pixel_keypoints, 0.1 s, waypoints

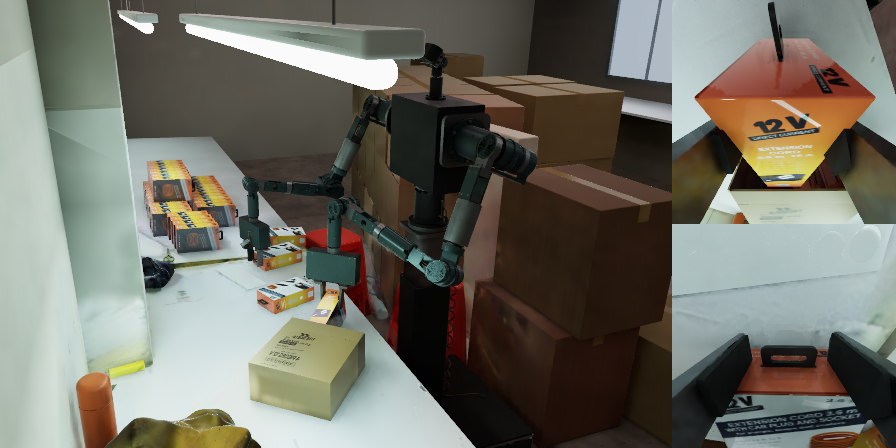R -301 134 2221, -1 94 34, -60 -27 75, 60. L -12 229 1728, -4 97 25, 93 13 -35, 45. Camera 921, 0 -94 -34

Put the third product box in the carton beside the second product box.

R431505515436554517427544512 L497561502503623497486618496
